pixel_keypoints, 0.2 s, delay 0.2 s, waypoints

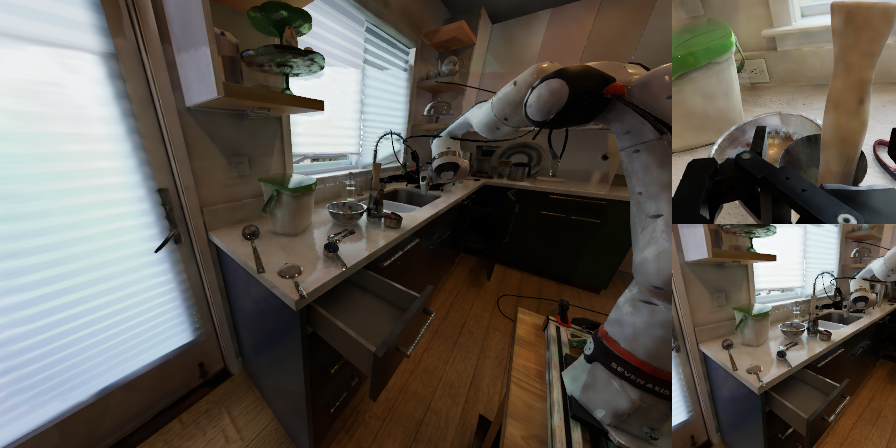R 216 -202 995, -90 5 44, 43 -13 89, 88. Camera 377, 1 -93 -37

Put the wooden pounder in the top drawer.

R564432529536437539542438523
